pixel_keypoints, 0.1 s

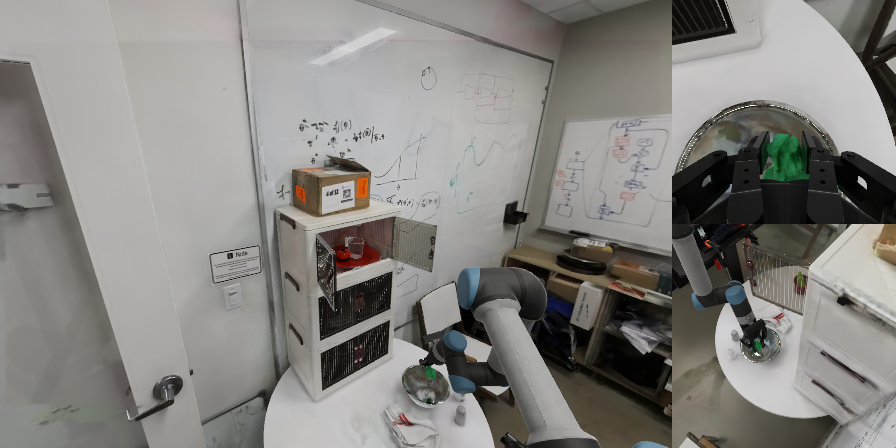R 407 624 1194, -12 68 72, 95 -14 29, 29. Camera 1107, -1 -95 -31

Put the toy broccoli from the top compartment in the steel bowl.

R603704495591719496594718489
